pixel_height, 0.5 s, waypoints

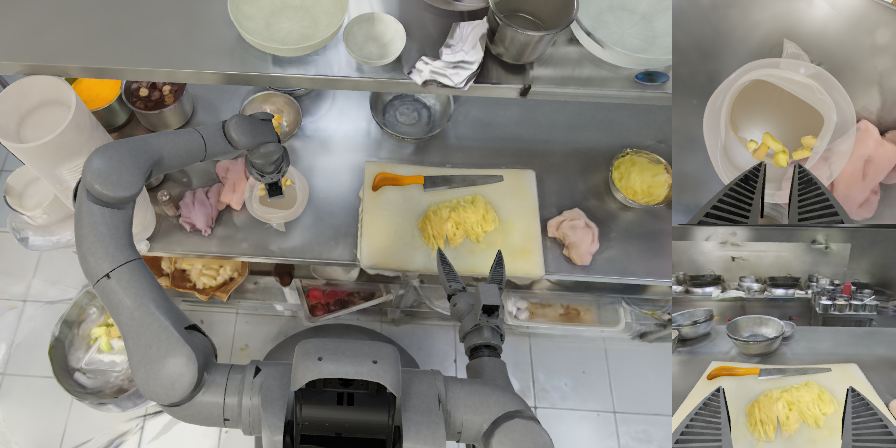R 290 1083 374, 5 35 93, 100 -1 -5, 119. L -169 1216 631, -7 97 25, -97 0 -26, 27. Camera 1294, 0 93 38, 100 0 0

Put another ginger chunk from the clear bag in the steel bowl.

L272180032483500496499
